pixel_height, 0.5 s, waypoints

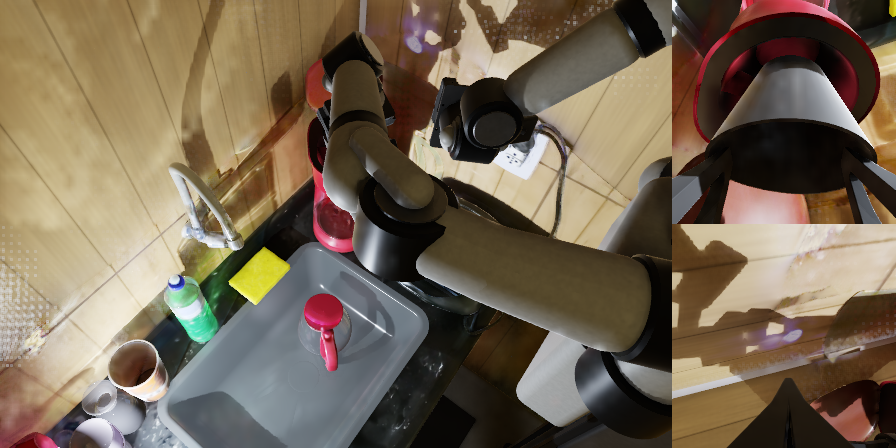R 184 545 615, 7 25 97, -10 96 -24, 0. L 23 653 631, -17 93 32, -88 0 -48, 69. Camera 1064, 0 83 55, 100 0 0

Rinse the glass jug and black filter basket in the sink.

R453091519500500500500 L347143448501499501516
